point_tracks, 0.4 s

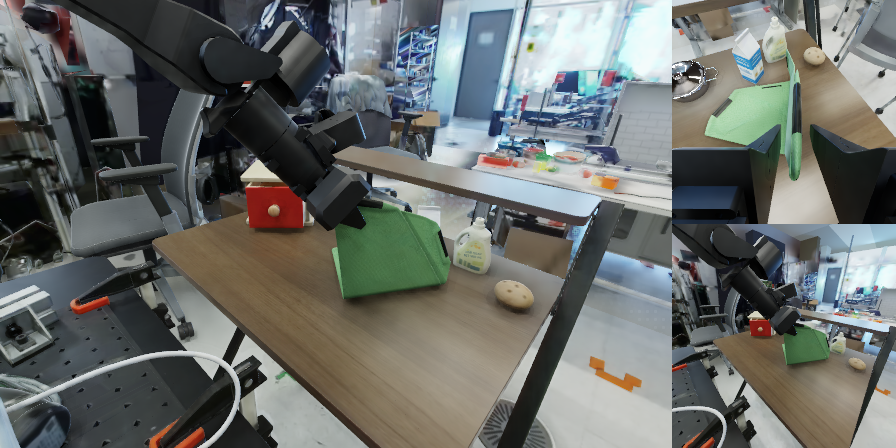R 22 -9 436, 64 60 49, 34 35 -87, 27. Camera 311, 2 -91 -41
0: (287.7, 153.3, 0.377)
1: (346.1, 211.8, 0.456)
2: (359.8, 223.7, 0.415)

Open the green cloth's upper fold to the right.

0: (311.9, 143.7, 0.375)
1: (352.3, 217.4, 0.450)
2: (361.0, 227.3, 0.422)
